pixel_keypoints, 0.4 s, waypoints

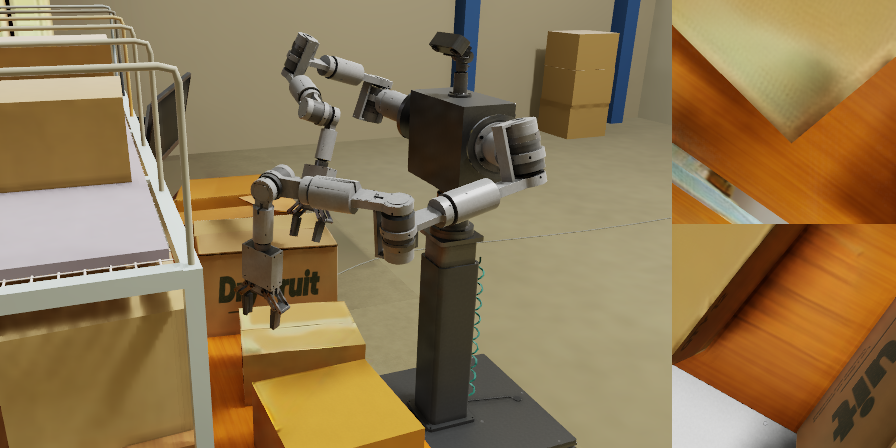R -88 40 1831, -22 97 1, -75 -18 64, 73. L -182 231 1597, -7 88 47, 81 33 -48, 73. Camera 992, 0 -94 -34

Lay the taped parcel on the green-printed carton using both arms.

R513514484522583485492574484 L427580500441654499410630501
